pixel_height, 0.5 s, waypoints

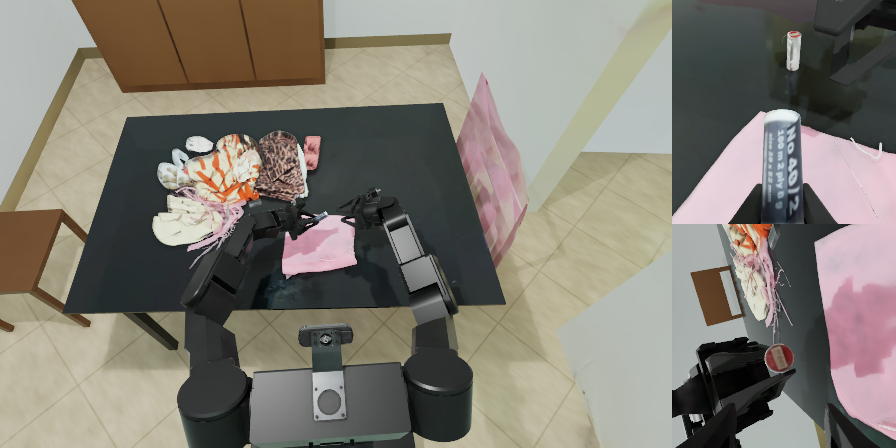R 14 1054 727, -89 42 20, 37 90 -22, 45. L -75 1087 725, 83 42 37, 41 0 -91, 19. Camera 1211, 0 84 55, 100 0 0

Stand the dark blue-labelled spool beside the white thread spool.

R325216132500500499501 L314220124500500500493
